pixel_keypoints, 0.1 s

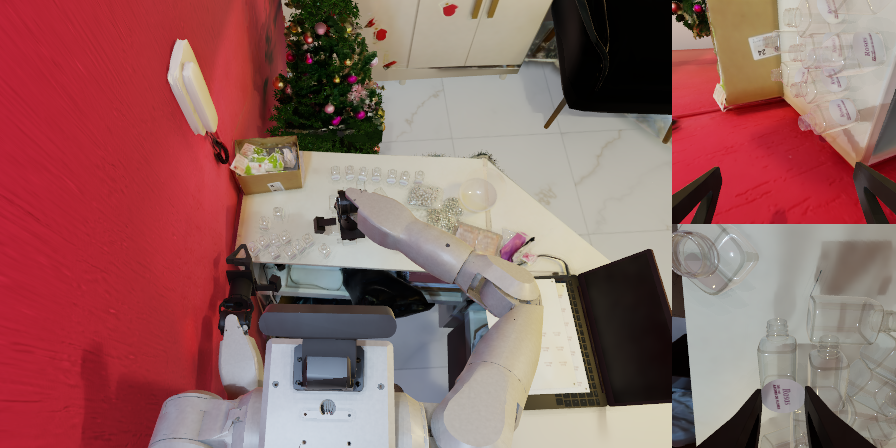R 44 28 1421, 2 40 91, -11 -91 40, 29. L -250 97 1344, 0 -70 72, 1 72 70, 90. Camera 1372, -1 -39 -92

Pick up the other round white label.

R515492506515526507514508504 L405603500413570498408534502
